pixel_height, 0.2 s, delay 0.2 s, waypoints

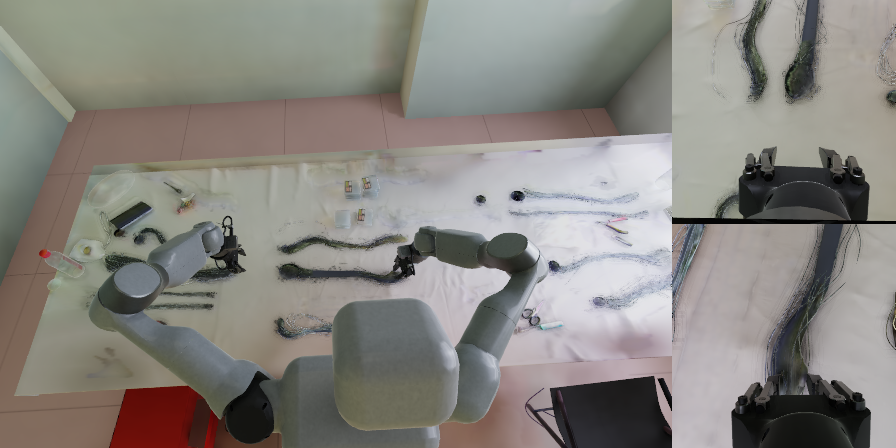R 210 1376 507, -24 97 -5, -26 -2 96, 35. L -370 1218 501, 16 98 15, 10 13 -99, 60. Camera 1393, -2 88 48, 100 2 0

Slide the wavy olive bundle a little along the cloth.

R396270018502496500466 L244263176501499500501
